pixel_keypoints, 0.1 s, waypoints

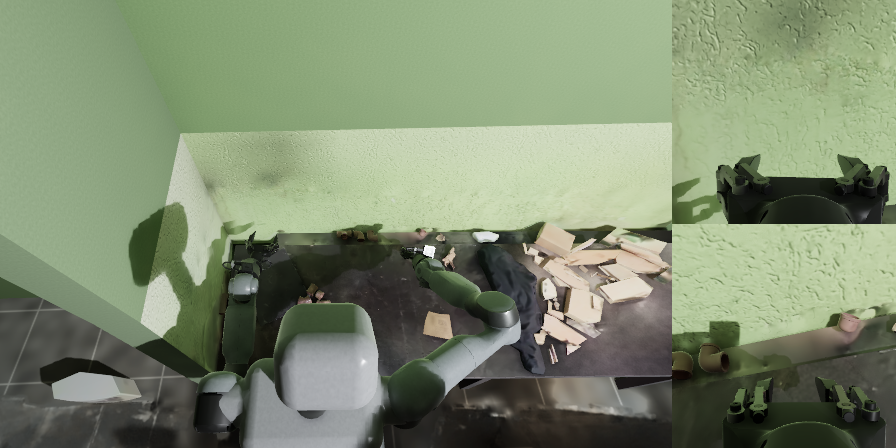R 319 112 1591, -9 -20 97, 98 16 13, 50. L -286 39 1456, 11 -67 74, 99 11 -5, 89. Camera 1479, 1 -53 -85

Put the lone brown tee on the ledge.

R574557489558545489572546490
